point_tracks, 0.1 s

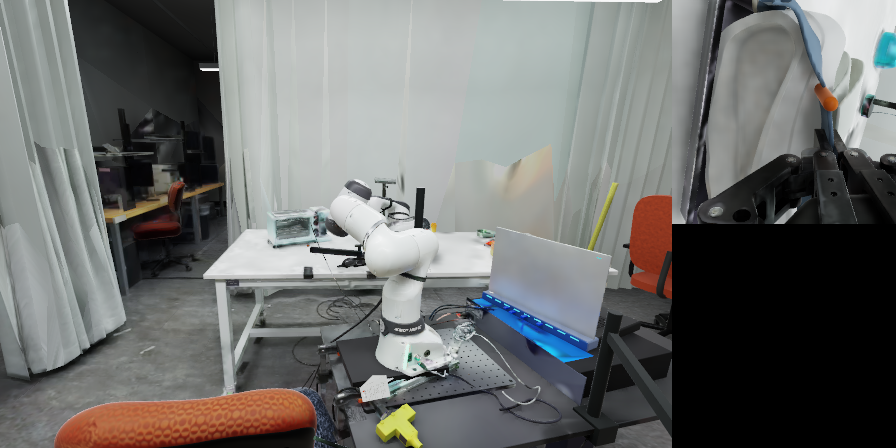R 343 122 1732, -11 36 93, -20 -92 33, 4. Camera 665, 0 -97 -22
0: (407.5, 239.8, 1.621)
1: (401.0, 249.1, 1.728)
2: (399.8, 244.7, 1.736)

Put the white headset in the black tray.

0: (407.9, 238.4, 1.617)
1: (401.2, 247.3, 1.725)
2: (400.2, 243.6, 1.732)
